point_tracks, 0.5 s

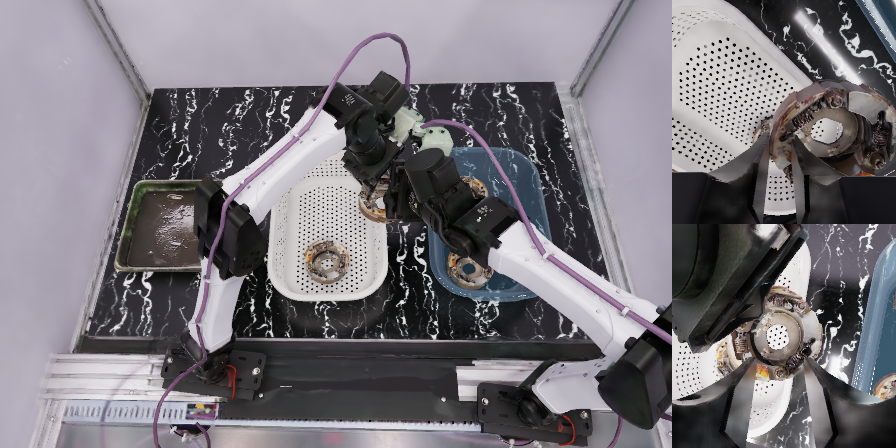R 114 -50 859, -26 -40 88, 97 -6 25, 41. L 65 -81 925, 31 24 92, 70 60 -39, 18. Camera 973, -4 -48 -88
0: (427.5, 222.7, 0.754)
1: (383.2, 196.9, 0.851)
2: (414.7, 195.3, 0.867)
10: (352.5, 159.6, 0.815)
11: (376.7, 188.0, 0.917)
12: (362.3, 176.9, 0.932)

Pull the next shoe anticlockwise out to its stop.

0: (425.7, 217.0, 0.770)
1: (392.2, 189.6, 0.874)
2: (423.4, 195.1, 0.885)
10: (351.0, 158.6, 0.812)
11: (369.7, 183.3, 0.921)
12: (361.7, 177.9, 0.928)
